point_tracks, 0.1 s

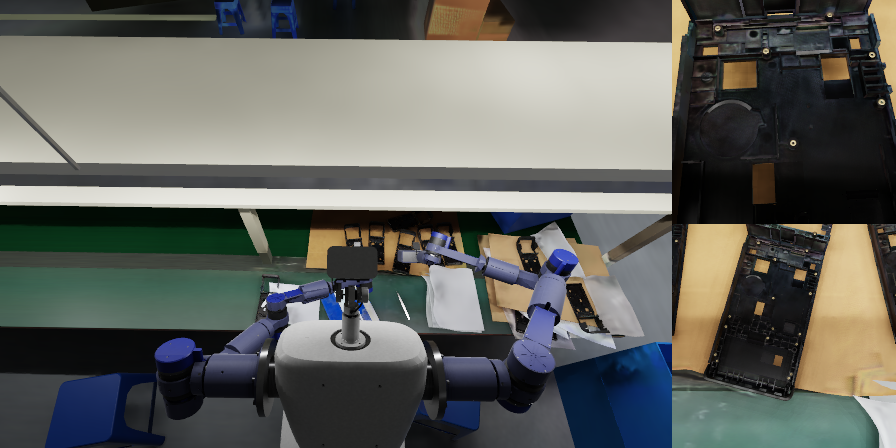R 324 134 1388, 0 6 100, 100 2 0, 81. L 93 127 1507, -4 -15 99, 100 -5 3, 75. Camera 1398, 0 -52 -85
0: (419.5, 256.7, 1.268)
1: (400.5, 255.4, 1.388)
2: (424.3, 255.9, 1.388)
10: (358.9, 257.9, 1.389)
11: (366.3, 250.9, 1.509)
12: (345.8, 252.0, 1.506)

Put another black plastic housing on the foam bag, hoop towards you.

0: (419.5, 256.8, 1.268)
1: (400.3, 255.4, 1.388)
2: (424.4, 255.9, 1.388)
10: (359.2, 256.6, 1.378)
11: (362.1, 249.8, 1.497)
12: (350.3, 250.5, 1.495)
